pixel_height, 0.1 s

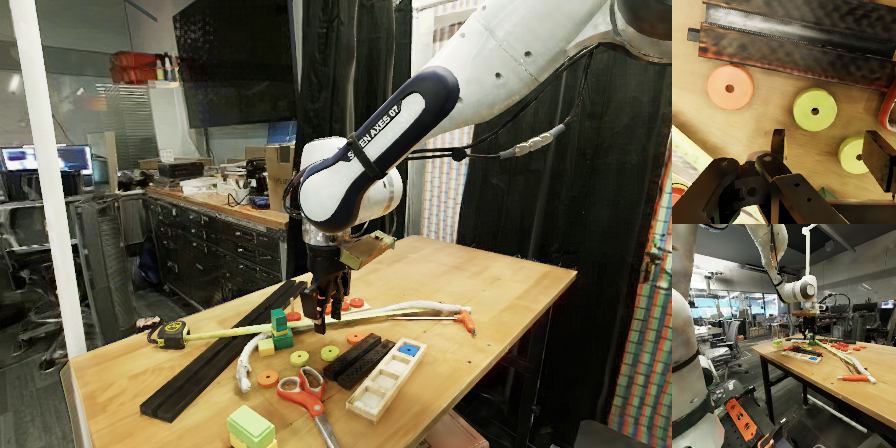R -25 351 601, 0 100 0, -53 0 -85, 50. Camera 423, -1 25 97, 100 3 0

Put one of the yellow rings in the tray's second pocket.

R328323071500500500499
